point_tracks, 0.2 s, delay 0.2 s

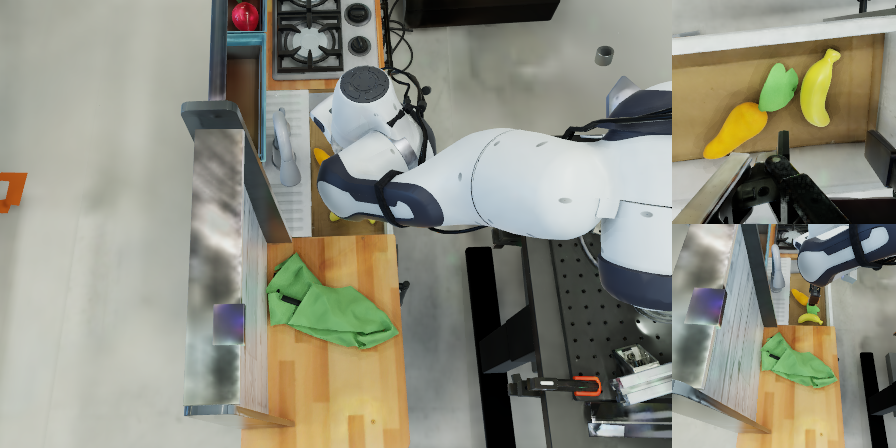R 31 -76 1192, -3 34 94, -6 94 -34, 54. Camera 1148, 0 -33 -94
0: (356.3, 155.6, 1.079)
1: (353.6, 166.1, 1.205)
2: (351.5, 201.8, 1.179)

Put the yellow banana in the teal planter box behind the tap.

0: (346.0, 173.7, 1.132)
1: (347.4, 182.8, 1.256)
2: (347.0, 214.0, 1.234)
